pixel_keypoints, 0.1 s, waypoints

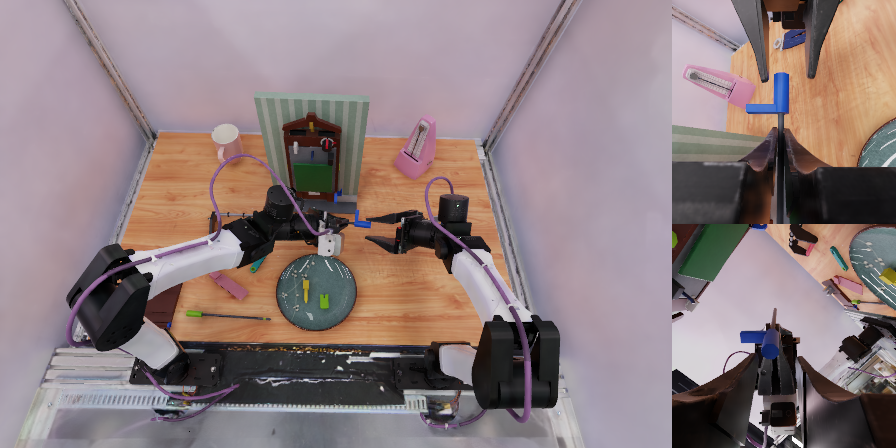R 85 10 821, -80 -16 58, -6 98 18, 35. L 19 -1 827, 93 0 37, -8 98 20, 6. Camera 917, 2 -50 -86

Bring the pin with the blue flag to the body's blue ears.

R580516509534481509531520512 L459500499508505499509493501
